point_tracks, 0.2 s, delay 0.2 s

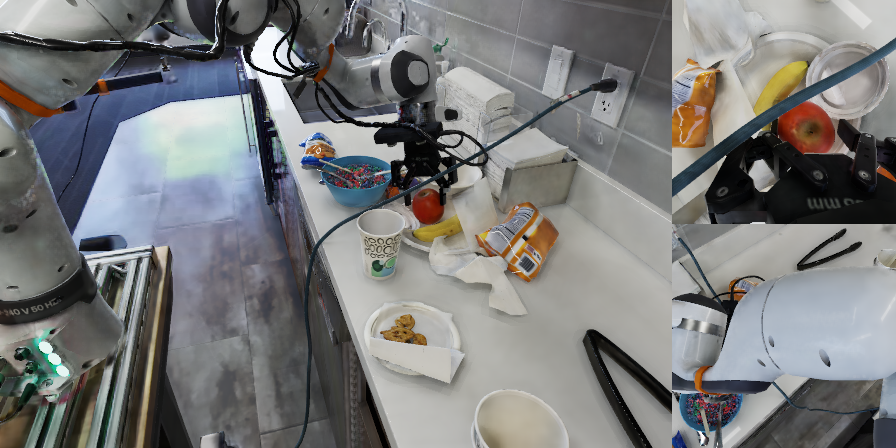R 198 -44 974, 12 97 20, -83 -1 56, 80. Camera 564, -3 -82 -56
0: (421.0, 149.7, 0.950)
1: (447.3, 203.9, 0.946)
2: (405.0, 204.5, 1.002)

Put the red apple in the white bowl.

0: (422.7, 152.3, 0.955)
1: (449.5, 206.0, 0.951)
2: (407.3, 206.8, 1.007)
